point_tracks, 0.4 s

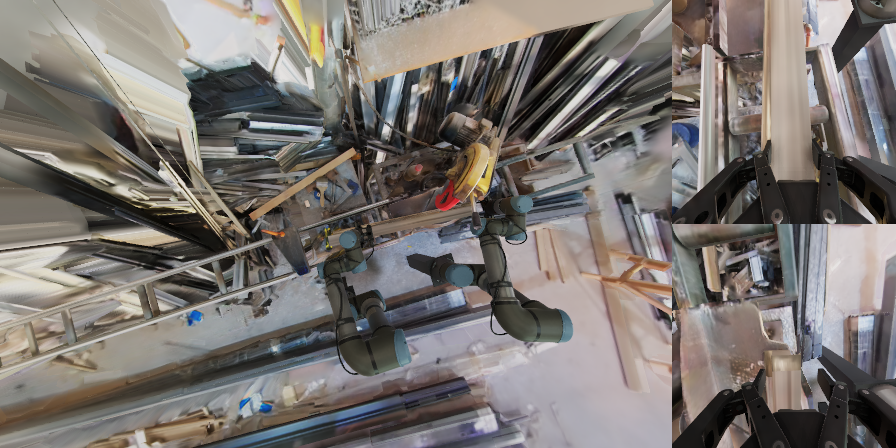R 776 -75 1355, 0 4 100, 20 98 -4, 78. L 147 56 1400, 33 -4 94, 20 98 -3, 58. Camera 1525, 0 -4 -100
0: (493.4, 207.8, 1.235)
1: (477.5, 201.3, 1.357)
2: (481.5, 219.1, 1.353)
10: (356.8, 235.7, 1.287)
11: (363.7, 240.9, 1.399)
12: (360.8, 227.1, 1.402)

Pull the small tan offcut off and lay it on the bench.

0: (491.7, 207.6, 1.248)
1: (476.2, 201.3, 1.370)
2: (480.2, 218.7, 1.366)
10: (356.8, 235.7, 1.287)
11: (363.1, 237.3, 1.400)
12: (361.7, 230.6, 1.401)
